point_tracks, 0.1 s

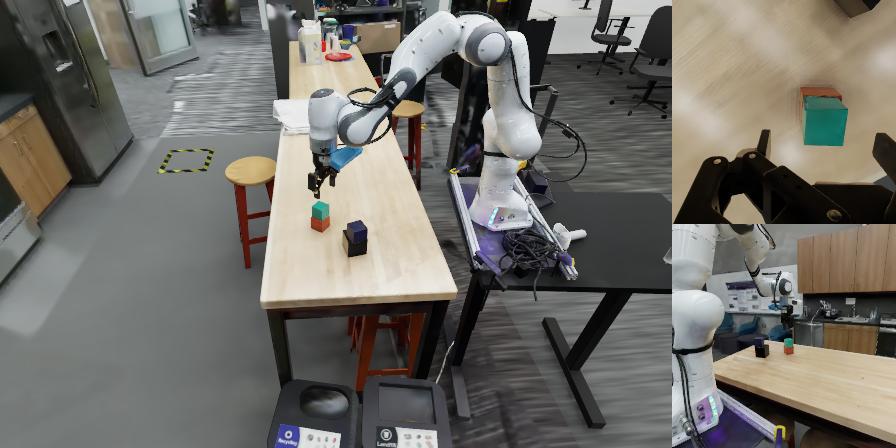R -37 -108 1289, 1 79 62, -56 51 -65, 88. Camera 873, 0 -78 -63
0: (324.0, 161.2, 1.215)
1: (334.0, 185.4, 1.324)
2: (315.7, 199.9, 1.254)

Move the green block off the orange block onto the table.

0: (321.1, 161.5, 1.214)
1: (331.4, 185.4, 1.324)
2: (312.3, 200.0, 1.255)
